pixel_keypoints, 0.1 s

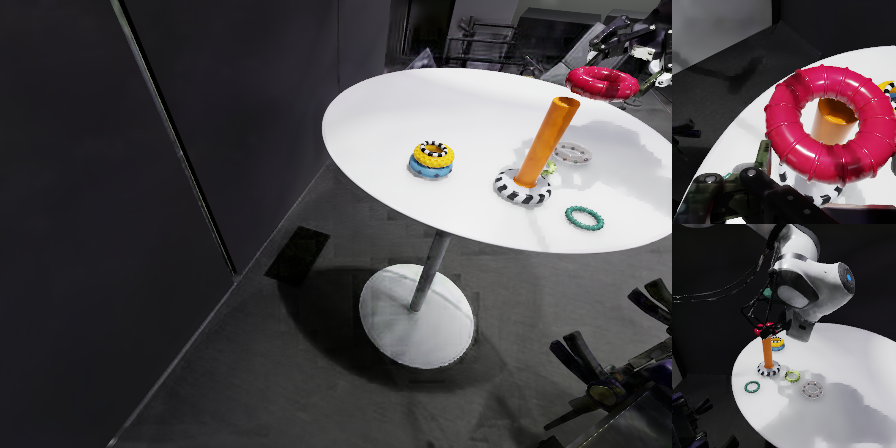R 440 -227 479, -69 69 22, -45 -65 62, 86. Camera 403, 0 -69 -72

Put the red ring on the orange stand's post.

R831195492783301521742280472
